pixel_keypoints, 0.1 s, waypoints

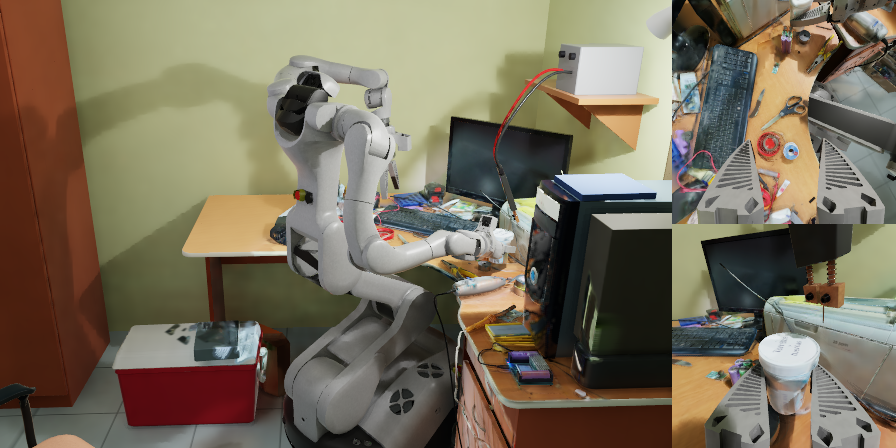R 554 76 2047, 53 5 84, 82 18 -53, 79. L 197 -117 2196, 14 95 28, -41 32 -85, 119. Base. Camera 848, 0 -94 -34

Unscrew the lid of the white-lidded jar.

R645534495650532489666538499 L552402500549458503564443497 B499500500
